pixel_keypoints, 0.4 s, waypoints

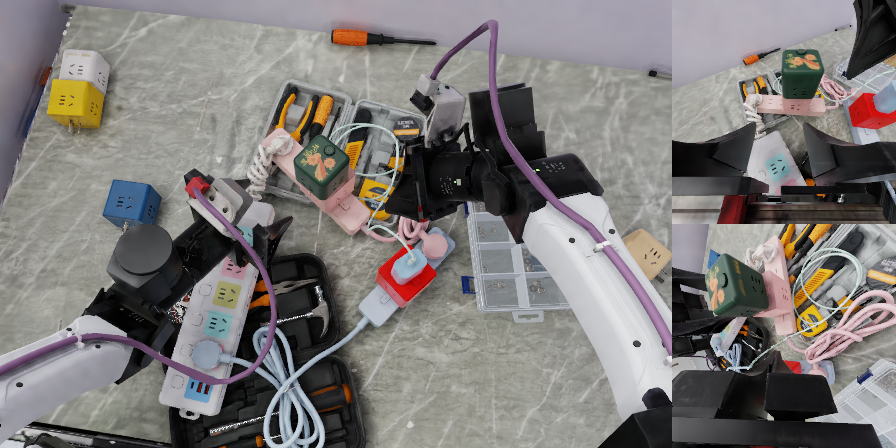R 76 -29 698, -66 -7 75, 74 -26 62, 0. L -97 -28 711, 64 -65 40, 76 63 -19, 75. Camera 787, 0 -30 -95

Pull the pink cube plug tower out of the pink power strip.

R632474500552470500562465500 L391578517481523517428456519
